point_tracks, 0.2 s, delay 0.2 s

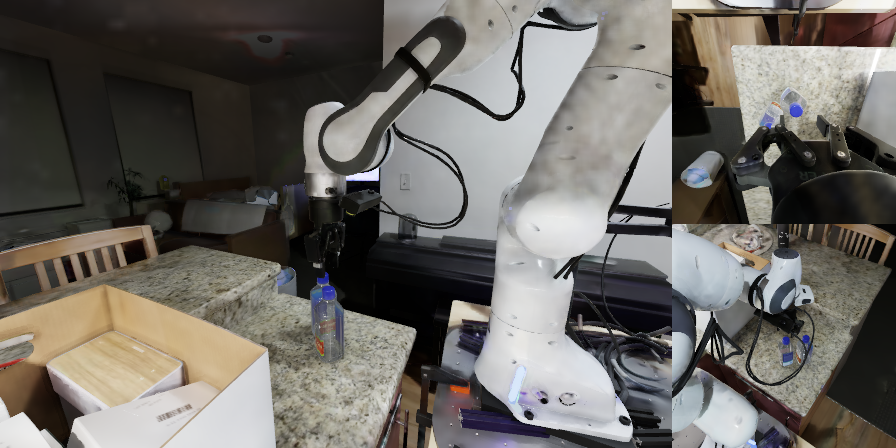R -19 103 621, 2 97 24, -46 22 -86, 60. Camera 478, -2 -97 -24
0: (326.2, 217.6, 0.592)
1: (335.7, 262.8, 0.655)
2: (318.9, 275.5, 0.586)

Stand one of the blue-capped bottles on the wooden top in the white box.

0: (326.6, 229.7, 0.599)
1: (336.0, 273.3, 0.662)
2: (319.3, 287.1, 0.593)
